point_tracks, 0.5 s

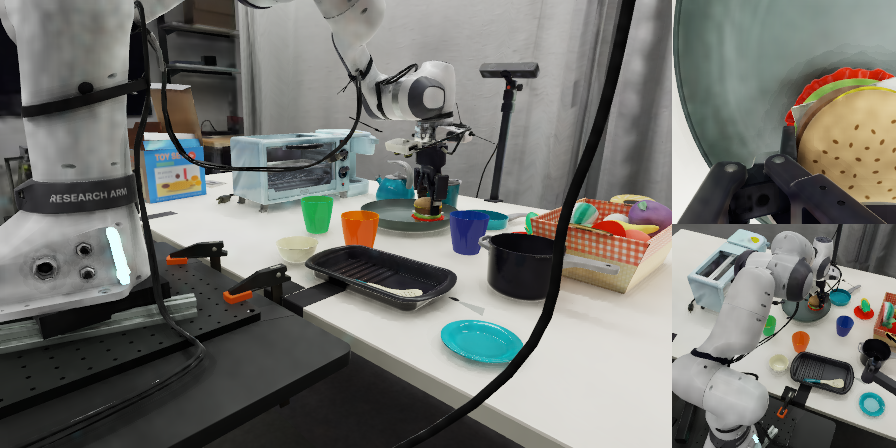R 231 -35 1049, -1 96 27, -23 -26 94, 70. Camera 296, 0 -96 -28
0: (431.2, 162.2, 1.017)
1: (435.9, 214.3, 1.007)
2: (420.4, 206.0, 1.091)

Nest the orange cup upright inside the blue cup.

0: (425.4, 141.4, 0.979)
1: (433.4, 196.2, 0.962)
2: (412.2, 187.5, 1.061)
